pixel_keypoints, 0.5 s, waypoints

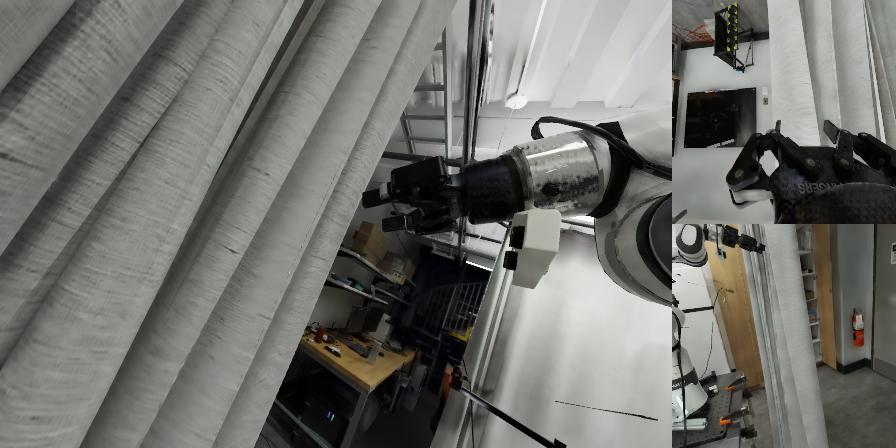R 58 -15 343, -88 18 45, -48 -43 -77, 75. Camera 495, 42 -89 19

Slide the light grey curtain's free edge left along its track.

R677444441582507465562456423
